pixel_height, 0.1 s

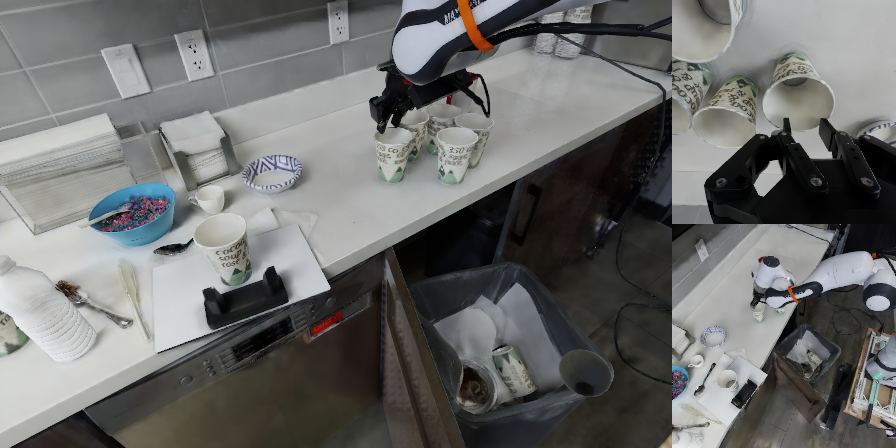R 94 376 776, -19 93 31, -82 2 -57, 40. Camera 517, -4 65 76, 100 7 0

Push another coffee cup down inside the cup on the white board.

R392127136499501502501
